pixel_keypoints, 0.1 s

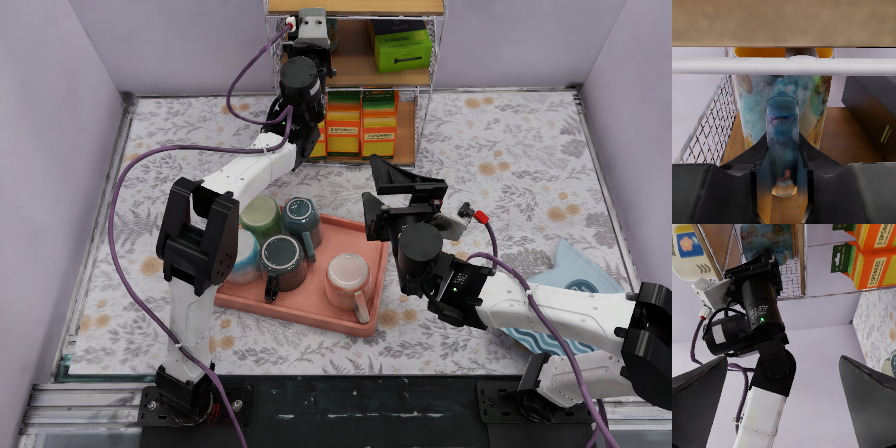R 64 -71 833, -11 -84 53, -8 54 84, 90. L -41 -351 962, 3 -94 33, 100 1 -5, 15. Camera 975, -3 -50 -86

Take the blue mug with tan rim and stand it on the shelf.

R551530500545401498535465502 L474302502480220502469220501
